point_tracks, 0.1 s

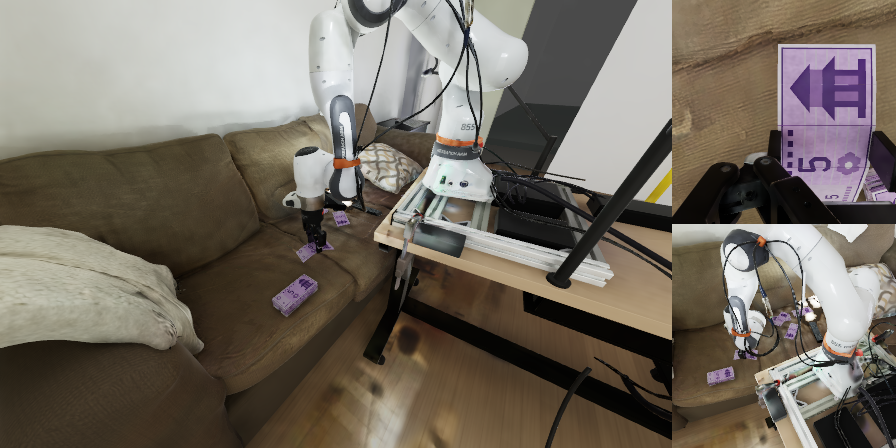R -76 79 835, 2 83 55, 52 46 -72, 62. Camera 779, 0 -83 -56
0: (312.7, 217.7, 0.769)
1: (310.2, 239.9, 0.865)
2: (320.4, 251.8, 0.806)

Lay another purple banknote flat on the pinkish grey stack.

0: (300.9, 229.9, 0.691)
1: (300.6, 256.4, 0.771)
2: (308.4, 262.5, 0.746)
